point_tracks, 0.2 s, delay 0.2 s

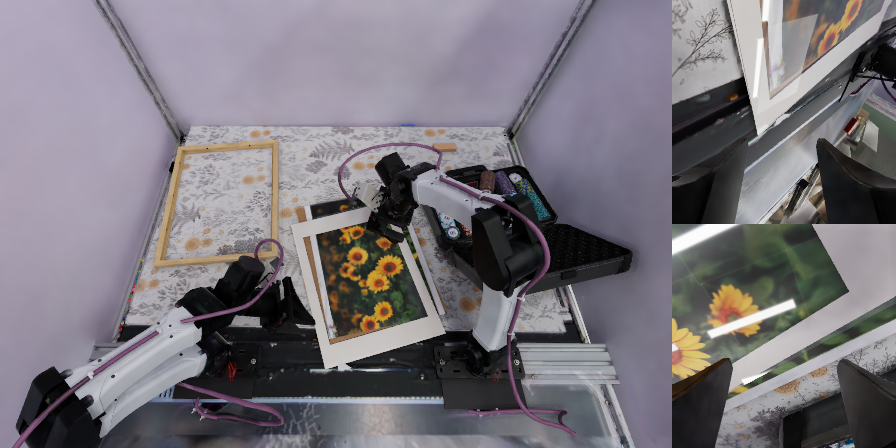R 166 9 926, -15 37 92, 34 -86 39, 81. L -77 229 774, 75 25 61, 64 -53 -56, 53. Camera 854, -2 -51 -86
0: (411.6, 209.6, 0.815)
1: (391.3, 243.2, 0.906)
2: (401.0, 211.8, 0.945)
10: (256.0, 319.1, 0.701)
11: (312.0, 317.3, 0.754)
12: (293.5, 328.9, 0.795)

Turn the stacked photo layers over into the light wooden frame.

0: (434.0, 224.0, 0.780)
1: (420.5, 264.2, 0.859)
2: (414.2, 228.8, 0.909)
10: (256.0, 319.2, 0.701)
11: (311.9, 317.4, 0.754)
12: (293.8, 328.9, 0.794)
